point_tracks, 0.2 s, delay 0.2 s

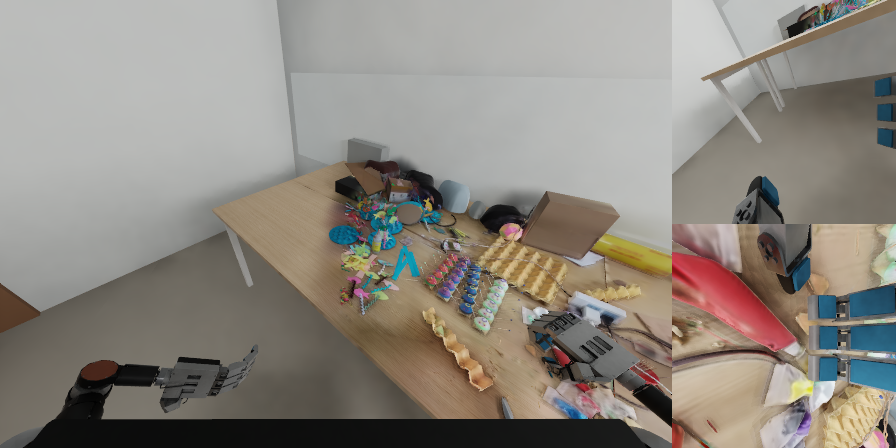R 645 401 673, 17 68 72, -18 74 -65, 13, tips -98 -73 130, -87 -93 123, -63 -110 120, -37 -126 116. L -433 471 751, -28 -21 94, 96 -12 26, 144, tips -104 36 147, -157 205 127, -127 221 126, -94 234 127. Base. Camera 729, 0 -81 -58
0: (565.3, 341.3, 0.587)
1: (540.0, 346.4, 0.683)
2: (544.7, 358.2, 0.662)
3: (-0.098, -0.073, 0.130)
4: (-0.087, -0.093, 0.123)
5: (-0.063, -0.110, 0.120)
6: (-0.037, -0.126, 0.116)
10: (201.2, 391.4, 0.638)
11: (237.2, 352.6, 0.772)
12: (185.0, 365.9, 0.729)
13: (-0.104, 0.036, 0.147)
14: (-0.157, 0.205, 0.127)
15: (-0.127, 0.221, 0.126)
16: (-0.094, 0.234, 0.127)
base: (0.000, 0.000, 0.000)

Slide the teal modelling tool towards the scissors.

0: (560.1, 344.9, 0.579)
1: (537.1, 350.5, 0.674)
2: (540.6, 362.8, 0.652)
3: (-0.098, -0.074, 0.129)
4: (-0.087, -0.092, 0.122)
5: (-0.062, -0.110, 0.119)
10: (201.3, 391.5, 0.638)
11: (237.2, 352.6, 0.772)
12: (185.0, 365.9, 0.729)
16: (-0.095, 0.235, 0.127)
